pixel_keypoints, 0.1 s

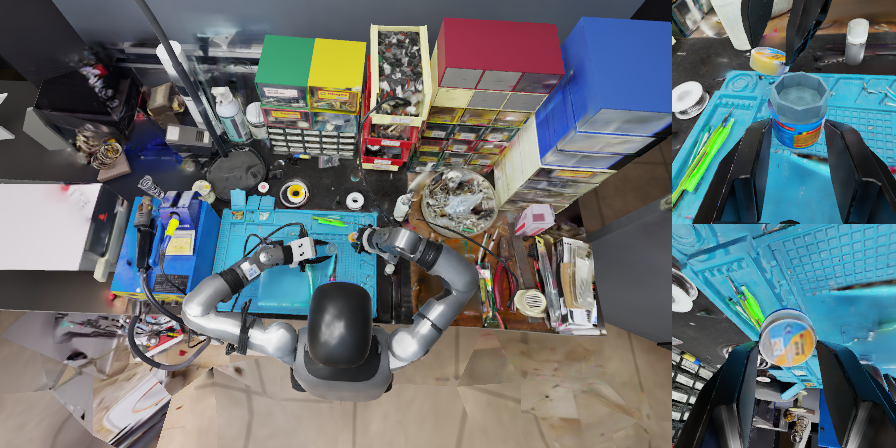R 55 38 967, -40 0 92, -43 88 -19, 32. L -24 70 958, 88 -7 46, 17 97 -19, 30. Camera 1007, 0 -36 -93

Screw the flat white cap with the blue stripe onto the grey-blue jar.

R530533459508521459508542468 L446531494488551501490532497
